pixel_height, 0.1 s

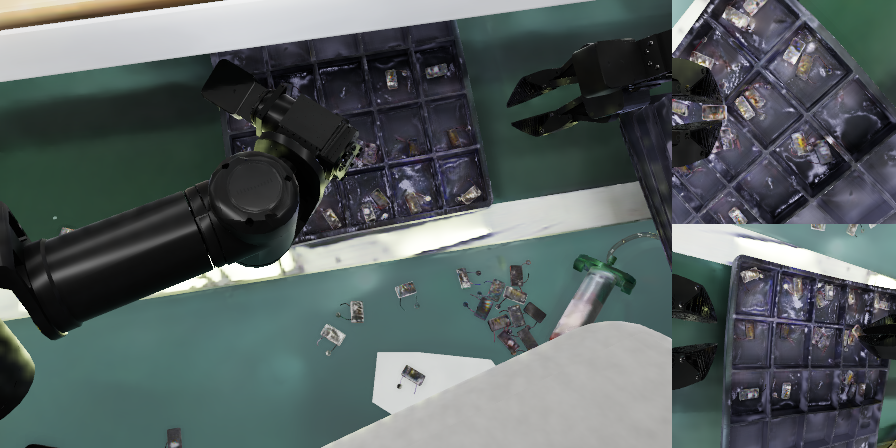R 241 708 411, -52 84 17, -25 -34 91, 20. L -8 744 358, 7 93 35, 54 -33 77, 15. Camera 861, 0 94 34, 100 0 0

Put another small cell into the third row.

R517113153500500500499 L334138126507508500495
